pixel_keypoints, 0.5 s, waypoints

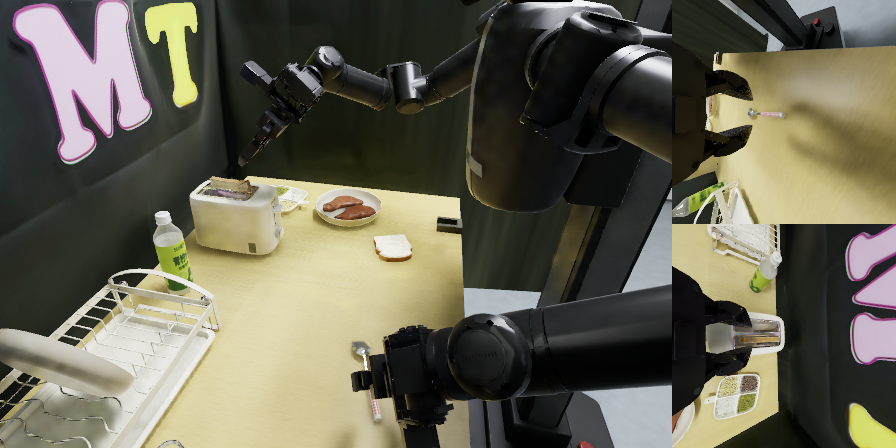R -233 -166 1046, -62 57 54, 25 -51 83, 36. L 75 259 673, -7 40 91, -99 8 -11, 48. Camera 662, 0 -85 -52

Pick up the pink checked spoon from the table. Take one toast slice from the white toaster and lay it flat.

R428375531401426532408416525 L553745562523752553557745551
